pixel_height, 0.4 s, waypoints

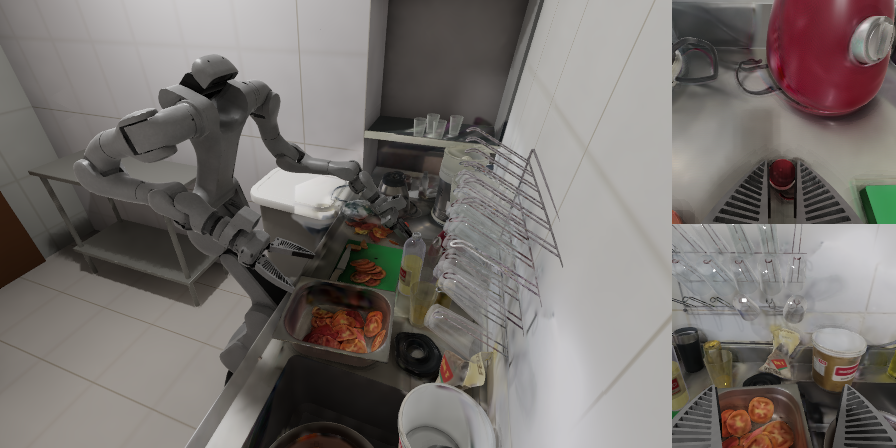R -89 572 623, 88 36 -30, -31 -1 -95, 119. L 325 859 1134, 66 71 -24, -34 0 -94, 26. Camera 878, 0 56 83, 100 0 0

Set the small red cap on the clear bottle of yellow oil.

R301271306500500500499 L411229096500511499495
